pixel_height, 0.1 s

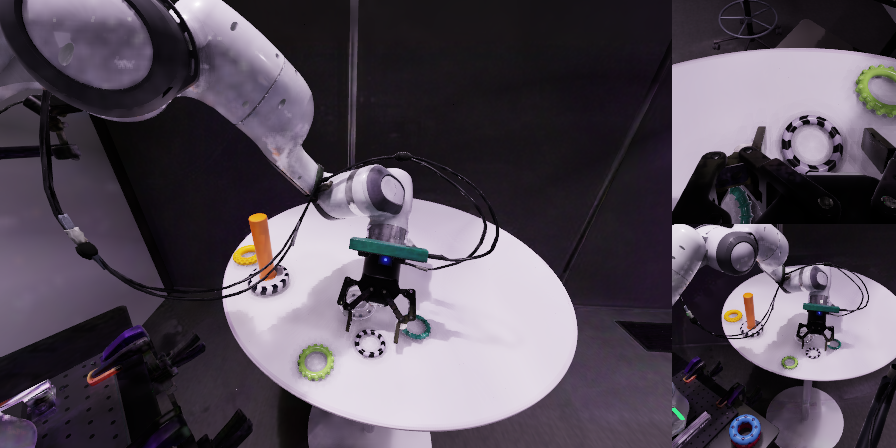R 63 431 327, -20 70 -69, -96 -2 27, 84. Camera 454, -1 48 88, 100 1 0

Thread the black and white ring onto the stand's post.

R370342013501501497500
